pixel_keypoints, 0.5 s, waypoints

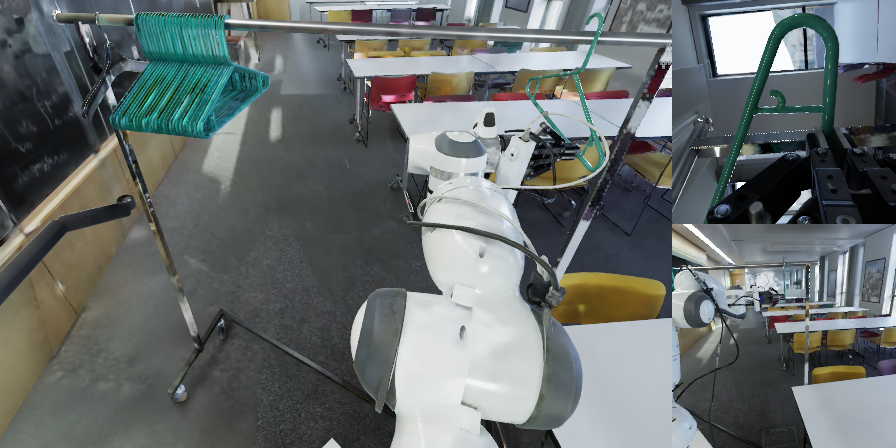R 488 -149 750, 100 -2 0, 1 75 66, 9. Camera 994, -1 -80 -60

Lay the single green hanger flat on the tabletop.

R685438397751434404745447401
